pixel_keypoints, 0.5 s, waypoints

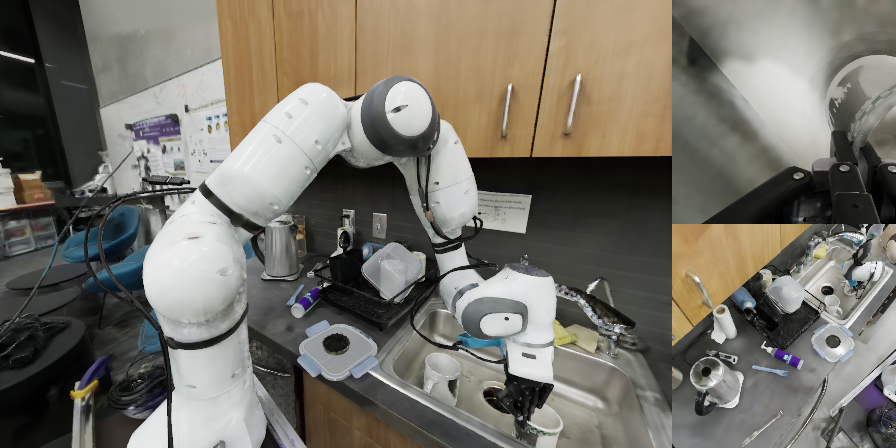R 395 416 571, 10 97 20, 96 -15 23, 7. Camera 638, -1 -97 -24

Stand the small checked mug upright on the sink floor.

R690730495684802501692798498
